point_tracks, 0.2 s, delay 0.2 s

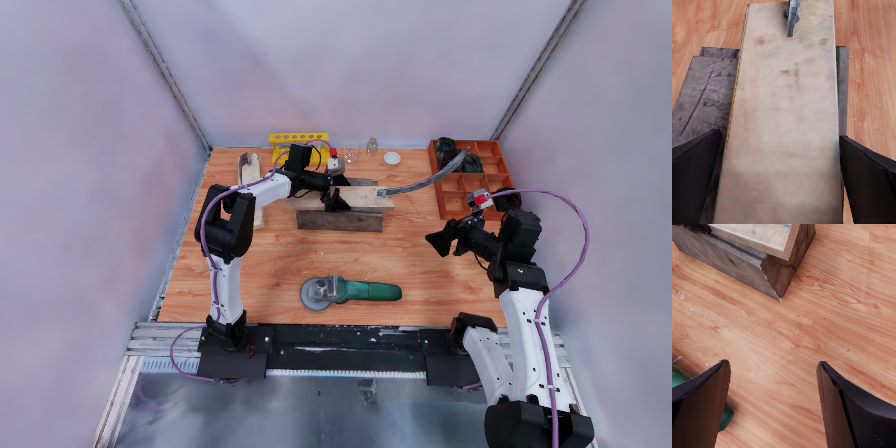R 272 21 741, -52 -45 72, 85 -31 42, 65. L 37 -94 903, 95 14 26, 2 85 -53, 87. Camera 857, -2 -51 -86
0: (480.1, 256.4, 0.654)
1: (427.9, 237.3, 0.723)
2: (450.5, 226.9, 0.759)
10: (311.0, 188.4, 0.871)
11: (348.4, 208.5, 0.875)
12: (346.9, 181.9, 0.931)

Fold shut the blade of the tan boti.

0: (472.8, 248.1, 0.679)
1: (431.2, 215.4, 0.733)
2: (453.3, 214.2, 0.773)
10: (293.2, 185.5, 0.845)
11: (331.4, 207.2, 0.850)
12: (330.2, 181.8, 0.914)
